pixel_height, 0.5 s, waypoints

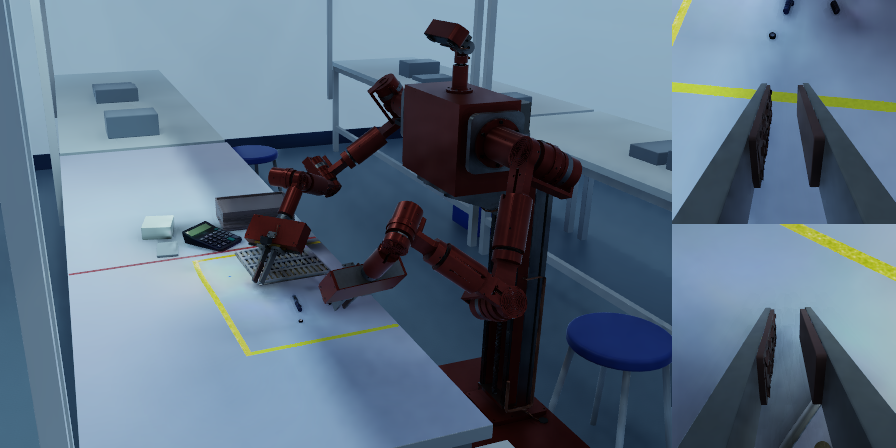R -200 801 1783, -33 69 -64, -88 2 47, 14. L 10 722 1473, -34 71 62, 88 0 47, 15. Camera 839, 0 34 94, 100 0 0

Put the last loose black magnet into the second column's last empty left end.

R293308027502470501501 L341304116500500500501
